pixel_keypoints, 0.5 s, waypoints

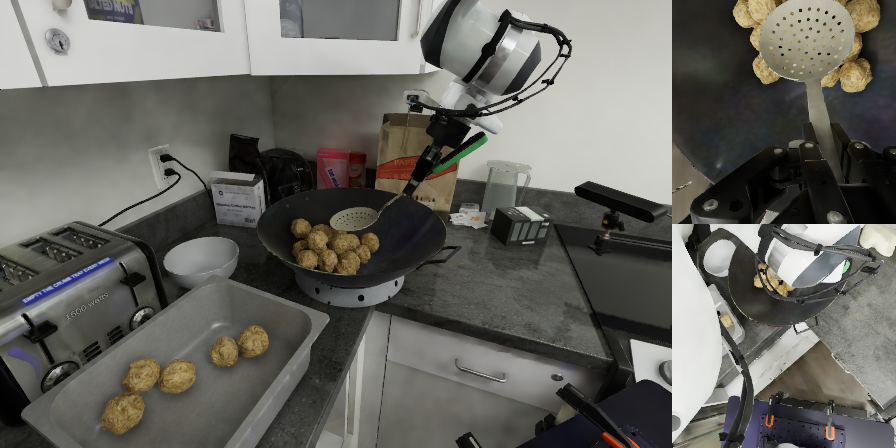R 161 -77 707, -45 79 41, 34 -28 90, 17. Camera 492, 1 -89 -46

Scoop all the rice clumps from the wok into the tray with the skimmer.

R579350495572436522574431498
